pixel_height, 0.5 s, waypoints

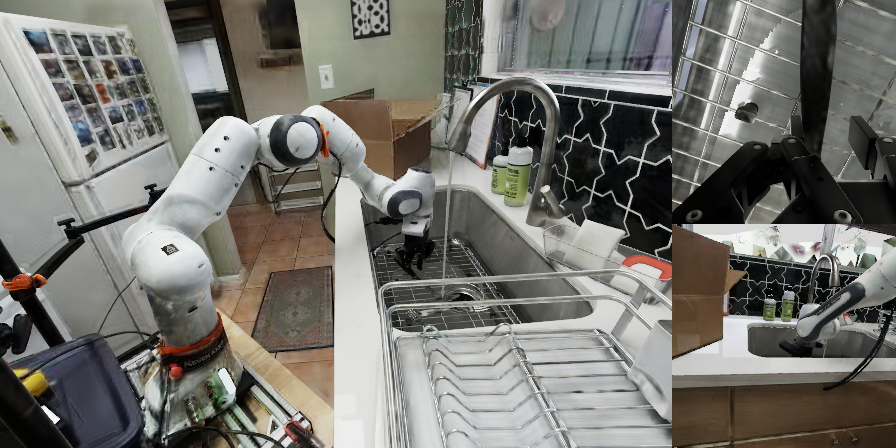R 184 649 931, -8 100 4, 93 6 36, 40. Camera 707, -5 44 90, 99 12 0

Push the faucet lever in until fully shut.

R418250171497475488499
